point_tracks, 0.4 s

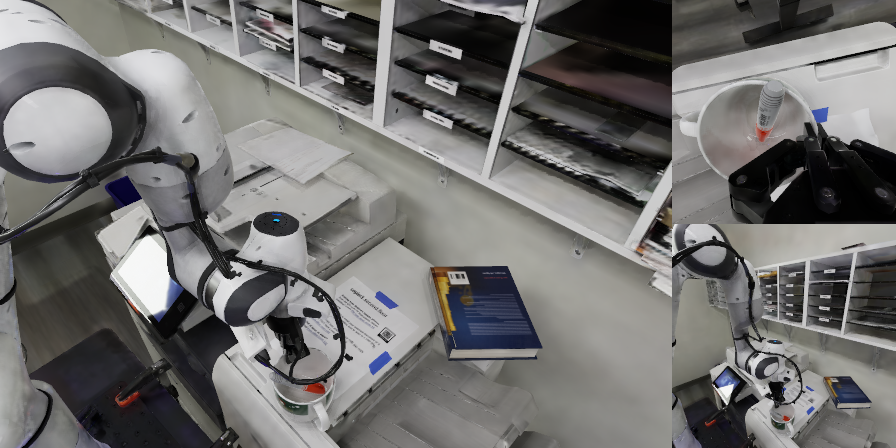R -91 259 932, -1 77 64, -52 -55 65, 6. Camera 864, 0 -76 -65
0: (286.4, 316.5, 0.855)
1: (292.9, 360.5, 0.923)
2: (286.8, 350.8, 0.940)

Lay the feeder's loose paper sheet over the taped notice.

0: (289.5, 318.2, 0.855)
1: (299.8, 366.2, 0.917)
2: (287.0, 346.7, 0.950)
